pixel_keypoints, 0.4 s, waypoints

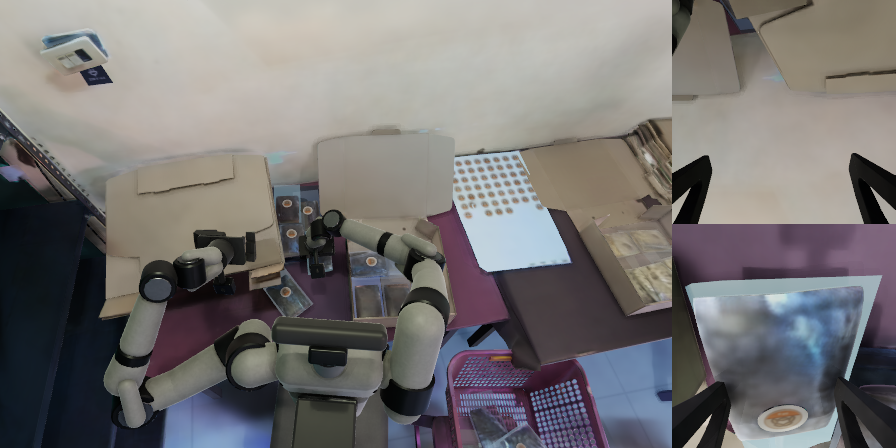R -55 96 1338, 9 39 92, -99 13 5, 65. L -243 26 972, 8 -36 93, -100 -4 6, 89. Camera 1263, 1 -52 -86

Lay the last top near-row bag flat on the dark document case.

R473520513491537512469541513
